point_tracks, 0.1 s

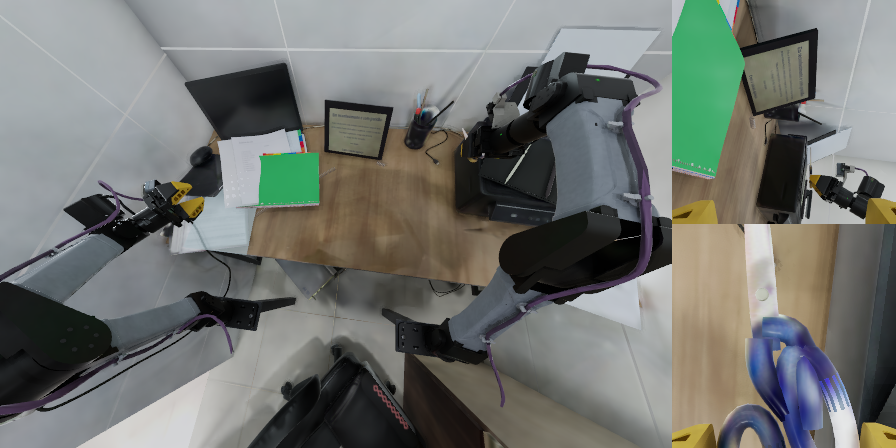R 393 -199 522, 7 -5 100, 100 5 -6, 48. L -396 -83 521, 67 -64 37, 3 -47 -88, 50. Camera 628, -6 -34 -94
0: (515.6, 134.0, 0.403)
1: (464.5, 152.0, 0.524)
2: (490.2, 152.6, 0.520)
10: (148.2, 221.9, 0.477)
11: (184.7, 186.0, 0.491)
12: (200.8, 201.5, 0.552)

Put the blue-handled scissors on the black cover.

0: (548.8, 126.3, 0.365)
1: (501.4, 143.5, 0.484)
2: (511.7, 145.4, 0.480)
10: (148.2, 221.8, 0.477)
11: (184.8, 186.1, 0.491)
12: (200.8, 201.5, 0.552)
